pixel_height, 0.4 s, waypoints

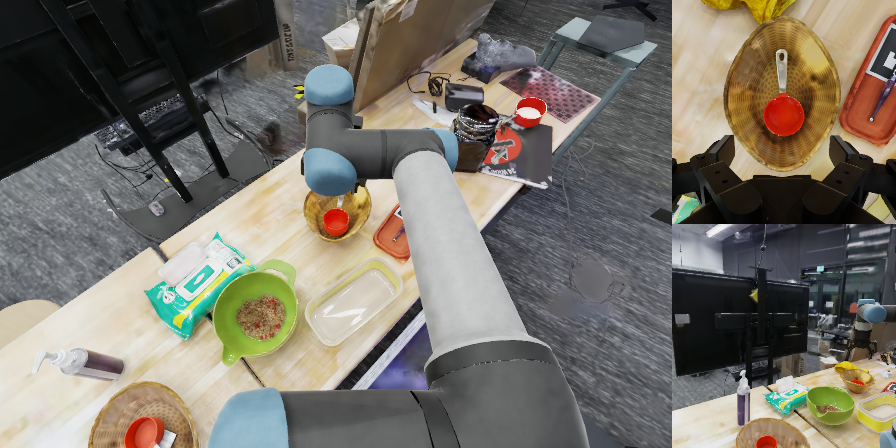R -6 586 456, 2 100 10, 97 0 -24, 85. Camera 771, 0 86 52, 100 0 0

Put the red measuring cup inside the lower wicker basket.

R335187182500500500501
